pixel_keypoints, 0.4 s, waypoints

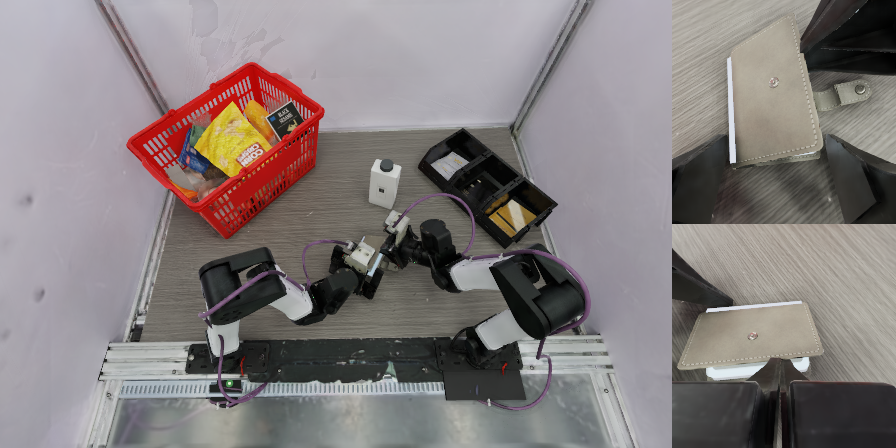R 125 68 1005, -75 -20 63, 54 -74 40, 0. L 73 117 1005, 52 -50 69, 83 47 -29, 84. Camera 952, -3 -50 -86

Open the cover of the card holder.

R585555500545542501548534501 L504605500542577501511550499
